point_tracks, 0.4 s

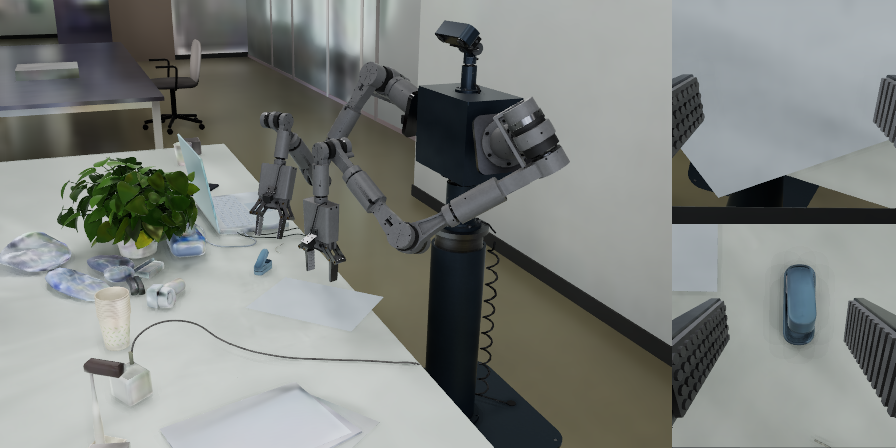R -190 28 2057, -15 99 0, -91 -14 38, 59. L -37 131 1855, 0 94 33, -65 -25 72, 81. Camera 840, 0 -94 -34
0: (275.4, 192.1, 2.056)
1: (281.4, 235.9, 2.041)
2: (256.9, 231.8, 2.072)
10: (321.2, 231.1, 1.815)
11: (309.4, 269.3, 1.891)
12: (334.4, 281.2, 1.819)

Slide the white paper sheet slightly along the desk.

0: (272.2, 208.1, 2.077)
1: (276.7, 251.5, 2.063)
2: (254.9, 247.6, 2.091)
10: (321.4, 246.9, 1.829)
11: (315.4, 286.9, 1.888)
12: (328.1, 293.4, 1.852)
